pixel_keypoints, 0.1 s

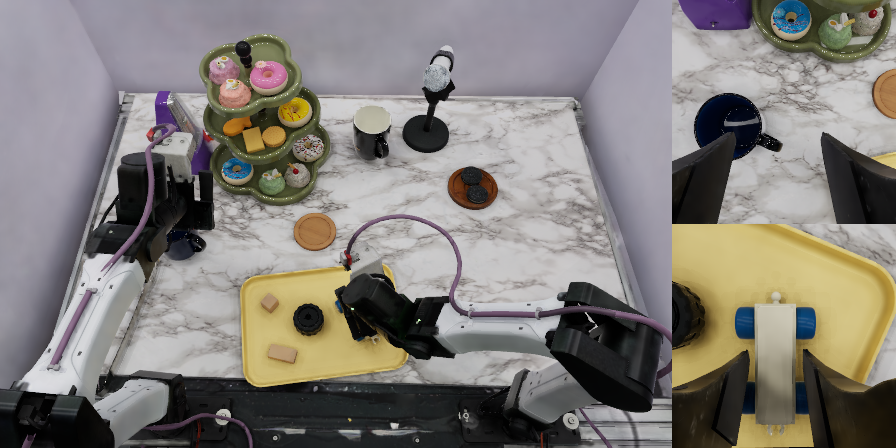R 45 160 971, -37 -18 91, 87 -42 27, 44. L -259 -37 910, 7 -40 91, 100 9 -4, 71. Camera 955, 0 -51 -86

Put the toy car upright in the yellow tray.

R553658490508637491540610492 L330511500381472500329466500
